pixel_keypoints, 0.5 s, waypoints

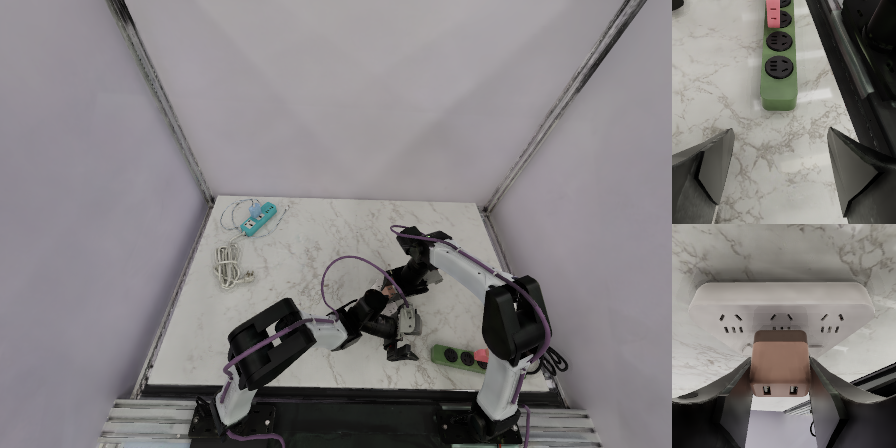R 165 214 858, -19 65 73, 34 74 -57, 42. L 215 319 762, 94 32 10, -20 76 -62, 77. Camera 876, 3 -62 -79

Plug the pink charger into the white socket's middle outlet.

R567576508551602493554610520 L538656500578706496579647503
